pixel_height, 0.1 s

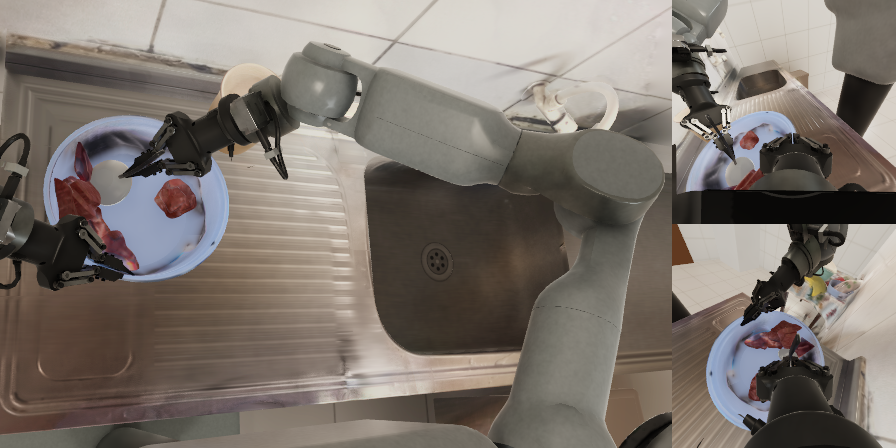R 95 815 301, -60 76 -25, -61 -23 76, 6. L 105 811 156, 82 57 -10, -21 14 -97, 5. Camera 1020, 44 85 28, 89 -46 0

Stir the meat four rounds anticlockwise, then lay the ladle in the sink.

R124176208498499498494 L128275209500500500495
